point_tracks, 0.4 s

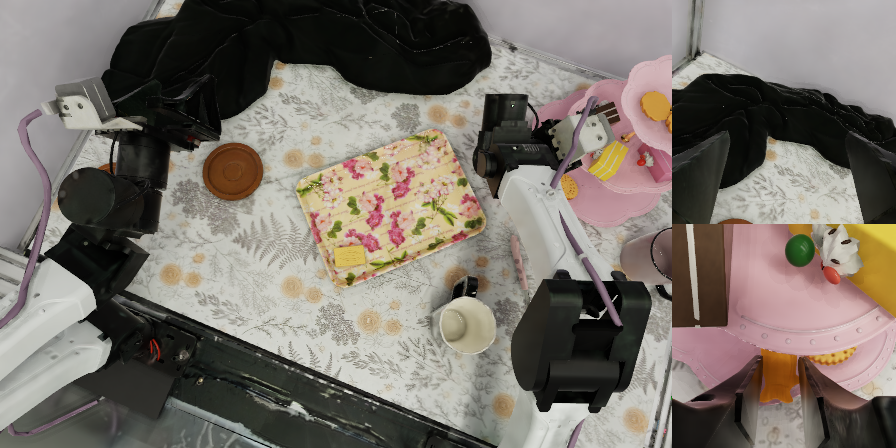R 374 -105 754, 87 -12 49, 25 94 -23, 27. L -205 -180 557, 11 -99 11, 91 6 -41, 86. Camera 765, 0 -21 -98
0: (503.0, 167.6, 0.696)
1: (544.4, 151.9, 0.760)
2: (554.4, 176.4, 0.749)
10: (163.9, 175.1, 0.544)
11: (210.3, 81.3, 0.535)
12: (147.6, 87.6, 0.578)

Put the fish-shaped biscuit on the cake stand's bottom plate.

0: (503.9, 166.2, 0.692)
1: (548.5, 157.0, 0.752)
2: (552.6, 167.5, 0.748)
10: (163.8, 175.1, 0.544)
11: (210.3, 81.3, 0.535)
12: (147.6, 87.5, 0.578)
